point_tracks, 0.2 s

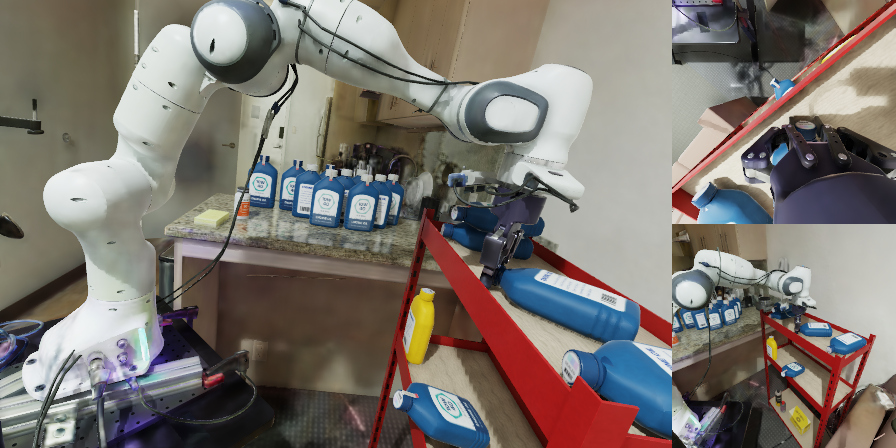R 278 96 597, -19 93 31, 67 -11 73, 38. Camera 342, 15 -95 -27
0: (513.8, 214.7, 0.560)
1: (484.6, 280.9, 0.576)
2: (495.2, 273.6, 0.618)

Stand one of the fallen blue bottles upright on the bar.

0: (514.5, 214.5, 0.558)
1: (489.0, 278.5, 0.587)
2: (492.6, 276.1, 0.602)
